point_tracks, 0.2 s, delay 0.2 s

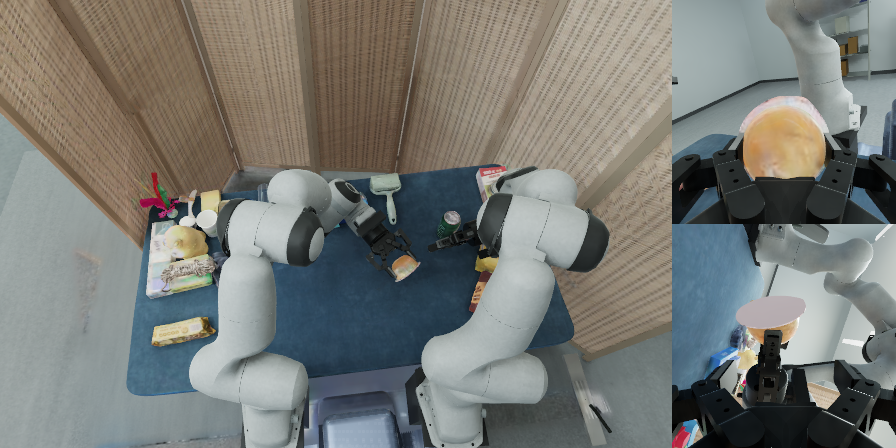R 287 65 1154, -95 30 -8, 2 -20 -98, 85. L 196 123 1157, 62 73 -27, -78 62 -10, 63. Camera 1253, -3 -50 -87
0: (472.5, 233.9, 1.164)
1: (429.9, 248.9, 1.205)
2: (439.6, 243.8, 1.103)
10: (376.4, 235.7, 1.190)
11: (392.3, 275.2, 1.153)
12: (413.8, 257.3, 1.161)

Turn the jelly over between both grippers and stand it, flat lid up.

0: (468.2, 236.2, 1.161)
1: (425.4, 250.4, 1.203)
2: (434.5, 245.5, 1.101)
10: (375.6, 234.2, 1.188)
11: (397.2, 268.1, 1.139)
12: (408.3, 258.8, 1.145)
